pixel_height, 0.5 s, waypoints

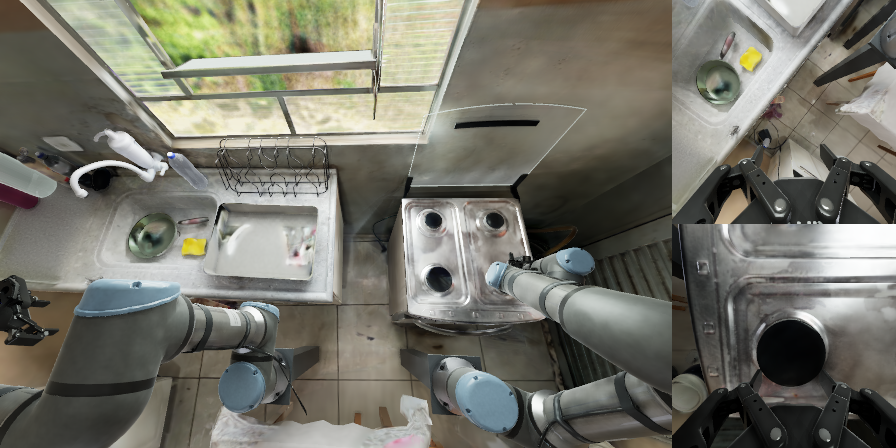R 582 1054 171, 0 100 0, 3 0 100, 87. L -829 700 31, 0 100 -1, 62 0 -79, 88. Camera 1083, -8 93 37, 100 8 0

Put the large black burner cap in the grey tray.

R514281030500500500461 L052318383500500500500
